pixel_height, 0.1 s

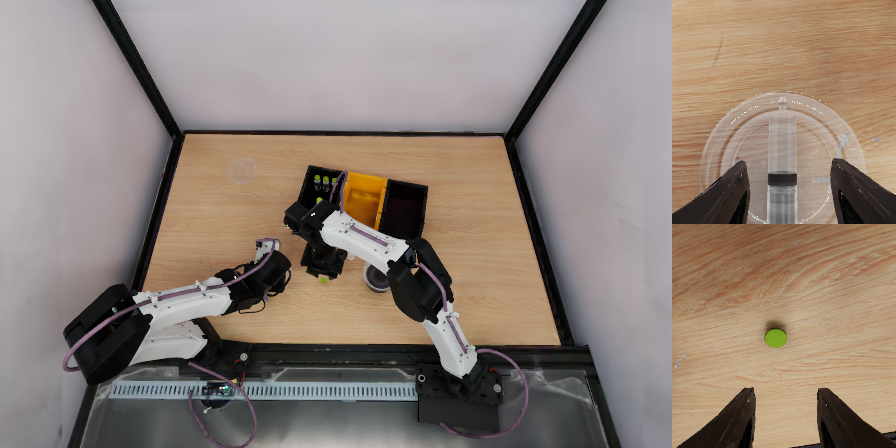R -27 902 357, 0 99 -13, 97 -3 -23, 33. L -167 927 384, 9 78 62, 99 -1 -12, 41. Camera 968, 0 87 49, 100 0 0

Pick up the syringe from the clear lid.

R323268100508504502501 L272271029498500502501
